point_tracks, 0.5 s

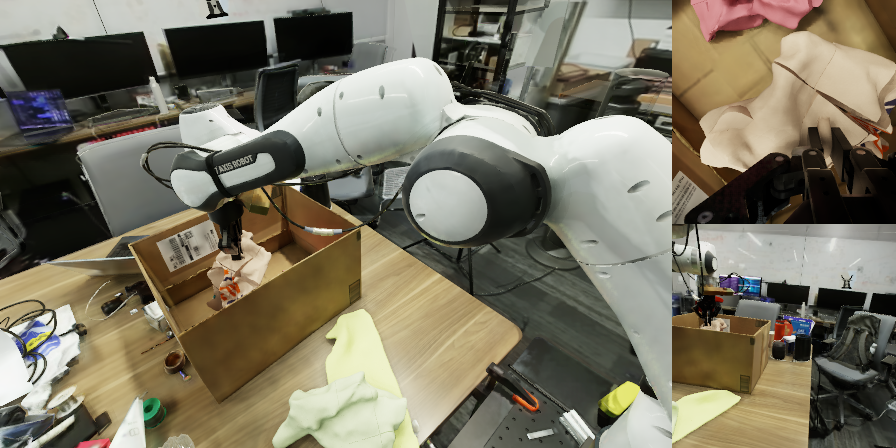R -235 70 781, 1 79 61, 7 61 -79, 9. Camera 761, -6 -80 -59
0: (226.2, 212.4, 0.707)
1: (238.1, 249.4, 0.792)
2: (236.0, 257.7, 0.769)

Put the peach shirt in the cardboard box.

0: (231.1, 236.8, 0.759)
1: (243.2, 270.9, 0.839)
2: (241.8, 276.7, 0.822)
